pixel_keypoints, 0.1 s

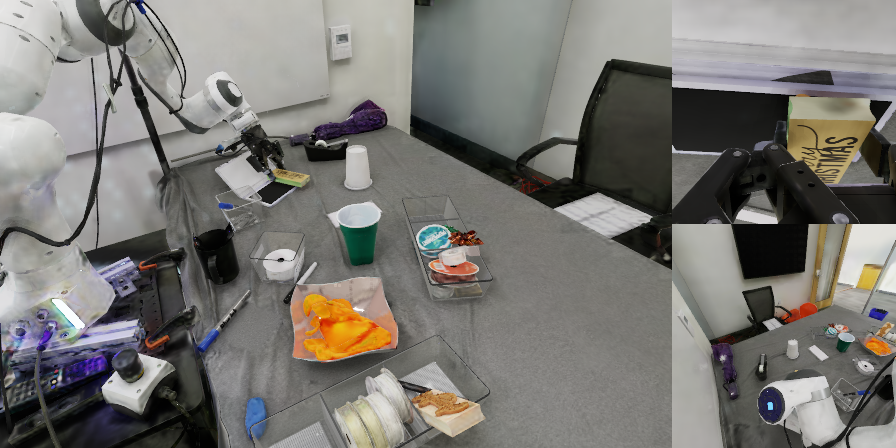R -188 -163 1250, 52 83 23, 49 -50 71, 52. Camera 588, -8 -82 -56

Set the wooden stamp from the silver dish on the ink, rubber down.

R423379505435436500452418511
